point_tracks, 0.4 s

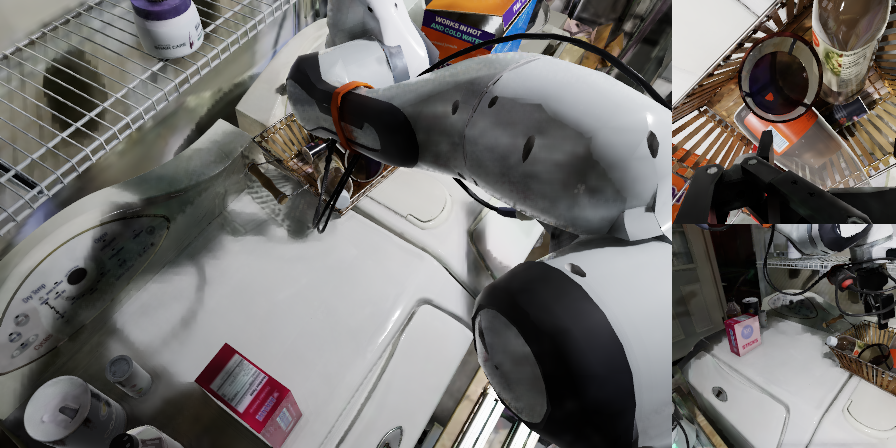R 22 -182 852, -3 30 95, -100 4 -5, 83. Camera 790, 1 -57 -82
0: (352.5, 86.1, 0.737)
1: (376.3, 123.5, 0.854)
2: (320.2, 125.4, 0.849)

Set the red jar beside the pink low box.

0: (368.7, 37.4, 0.802)
1: (393.2, 79.8, 0.914)
2: (341.2, 74.4, 0.922)
